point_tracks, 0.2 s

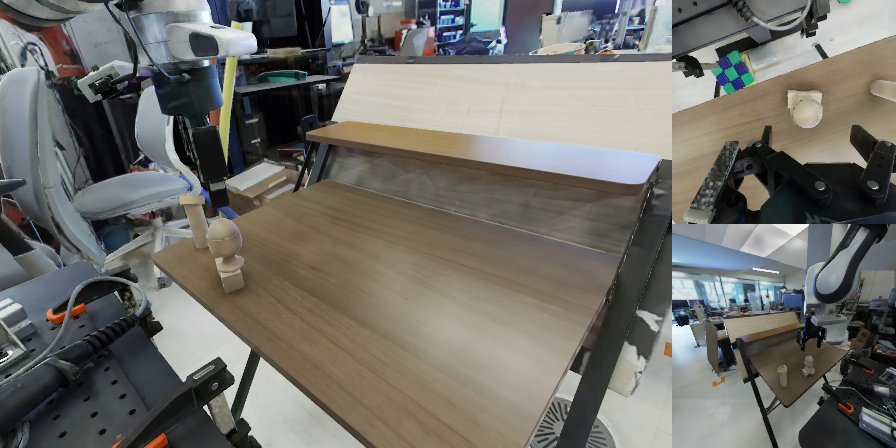R -167 -38 508, 8 89 46, -45 -38 81, 88. Camera 326, -9 -89 -45
0: (192.5, 105.9, 0.454)
1: (222.6, 209.6, 0.465)
2: (208.0, 184.7, 0.552)

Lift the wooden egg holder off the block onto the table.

0: (197.5, 111.0, 0.461)
1: (227.9, 212.8, 0.471)
2: (213.3, 188.0, 0.560)
